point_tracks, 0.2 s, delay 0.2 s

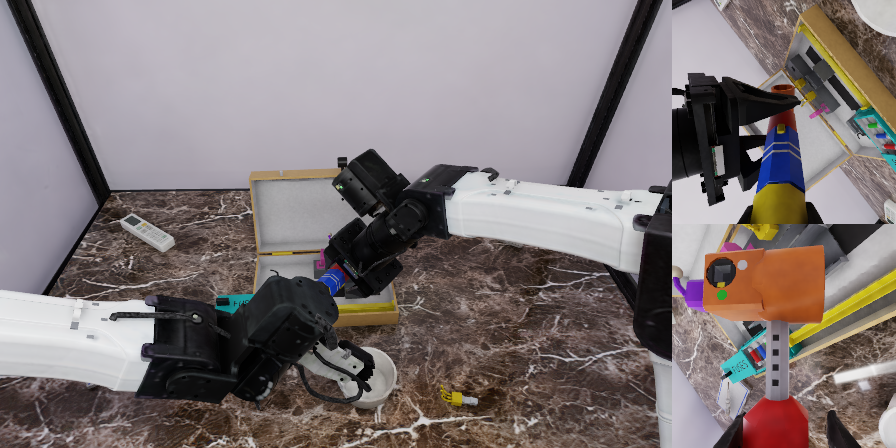R 8 82 712, -42 46 78, 66 74 -8, 46. L -28 97 608, 30 -24 92, -57 73 37, 29. Camera 663, -1 -76 -65
0: (379.3, 243.7, 0.619)
1: (327.5, 260.7, 0.715)
2: (355.3, 292.2, 0.710)
10: (277.9, 338.9, 0.498)
11: (305.0, 308.6, 0.618)
12: (325.4, 284.0, 0.599)

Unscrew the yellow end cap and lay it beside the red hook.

0: (380.1, 242.7, 0.619)
1: (328.6, 259.1, 0.716)
2: (356.3, 290.5, 0.711)
10: (278.0, 340.8, 0.499)
11: (307.2, 308.2, 0.617)
12: (323.4, 289.4, 0.603)
